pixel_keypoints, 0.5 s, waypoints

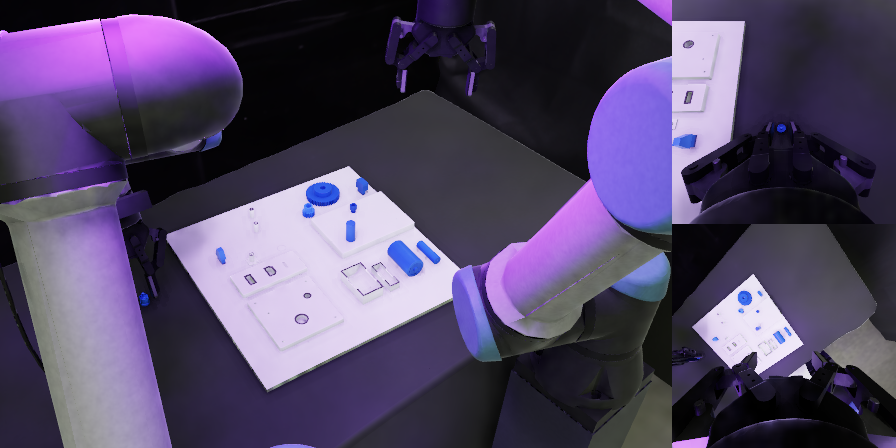R 141 -193 1013, -2 75 66, 100 6 -4, 85. L -306 103 1125, 26 93 26, -85 35 -40, 26. Camera 835, 0 -76 -65

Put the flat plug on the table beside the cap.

L277474485287592485318573487
